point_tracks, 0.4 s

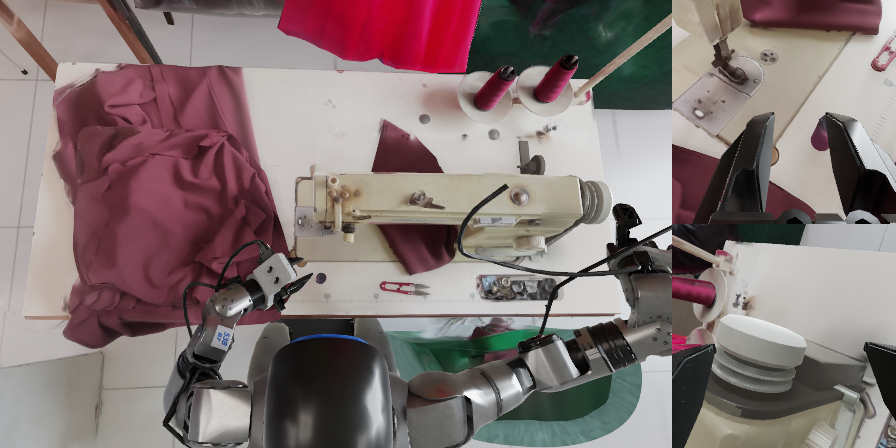R 465 11 688, 31 -50 81, 28 86 43, 82. L -60 82 770, 70 -31 64, 54 82 -20, 29. Camera 859, 7 -20 -98
0: (639.9, 274.3, 0.591)
1: (620.6, 203.1, 0.666)
2: (619.9, 256.2, 0.710)
10: (248.2, 296.3, 0.693)
11: (310.1, 279.9, 0.765)
12: (296.2, 257.6, 0.775)

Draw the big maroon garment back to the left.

0: (639.8, 274.3, 0.591)
1: (620.7, 203.0, 0.666)
2: (619.9, 256.2, 0.710)
10: (259.6, 286.1, 0.703)
11: (320.4, 267.3, 0.770)
12: (305.9, 246.6, 0.780)
